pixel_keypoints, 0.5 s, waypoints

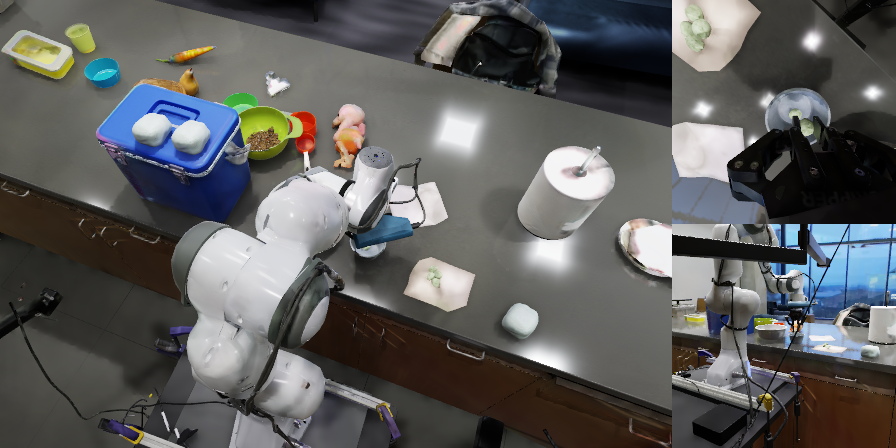R 81 39 1213, 0 52 86, -97 21 -12, 24. Camera 1141, 0 -52 -86

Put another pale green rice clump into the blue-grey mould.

R533495526539526524521532523
